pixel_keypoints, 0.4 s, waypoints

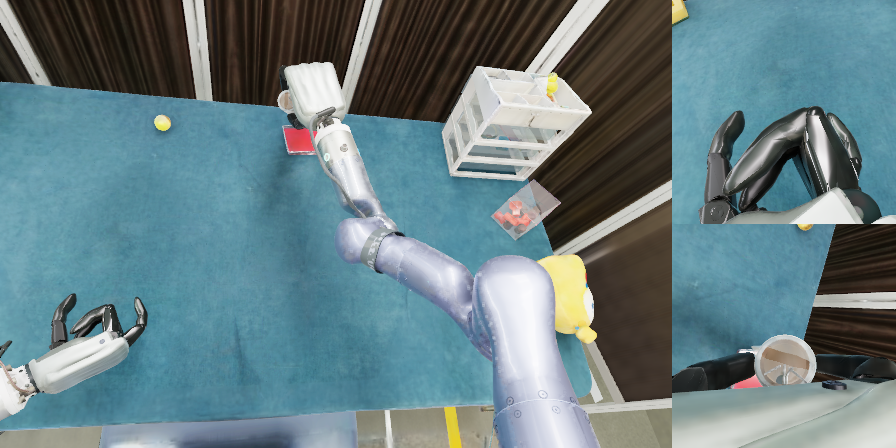R -83 -214 698, -60 -2 80, -21 -96 -18, 35, tips -6 96 114, -21 127 137, -23 80 86, -37 79 74, -49 78 59. L -347 116 592, -31 -42 85, 91 11 39, 75, tips 29 80 127, 43 143 136, 40 80 83, 47 80 63, 64 78 55. Camera 753, 19 -47 -86

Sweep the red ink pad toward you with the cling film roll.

R519340468472369461470350469t500500500i500500500 L252700500303617499235613502t500499501i500500500
